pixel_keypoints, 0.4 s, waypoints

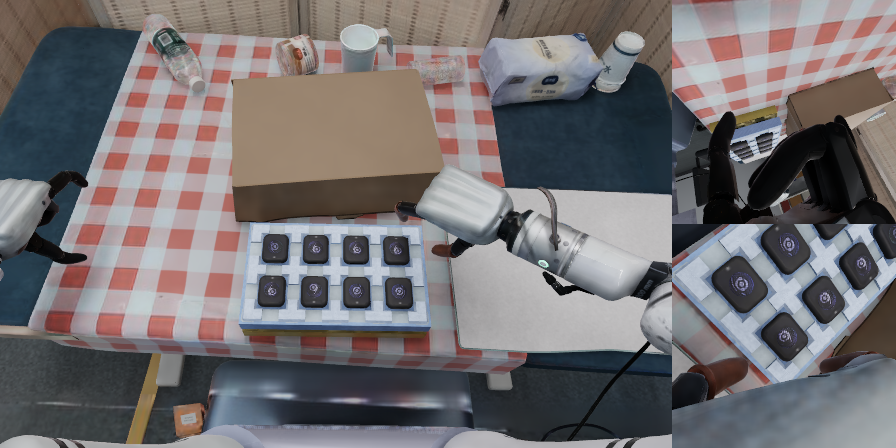R 127 11 675, -39 42 82, -71 -71 3, 54, tips -6 86 133, -13 129 157, -17 76 90, -33 82 79, -47 83 64. L -377 -4 676, 65 8 76, -8 -98 17, 98, tips 32 70 140, 41 157 143, 33 86 79, 49 84 69, 60 88 52. Camera 723, 2 -50 -87

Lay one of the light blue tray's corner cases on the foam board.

R512448520518528524475505521i500500500
